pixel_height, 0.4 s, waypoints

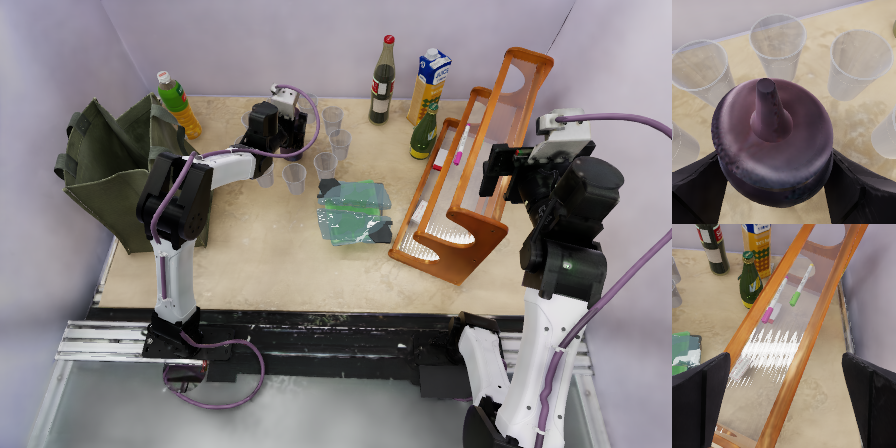R 311 522 391, 5 24 97, 100 -9 -3, 90. L -126 790 713, 28 37 89, 95 4 -31, 69. Camera 890, 0 89 46, 100 0 0

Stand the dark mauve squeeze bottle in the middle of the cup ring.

R516163369500500500500 L294128100504506495458
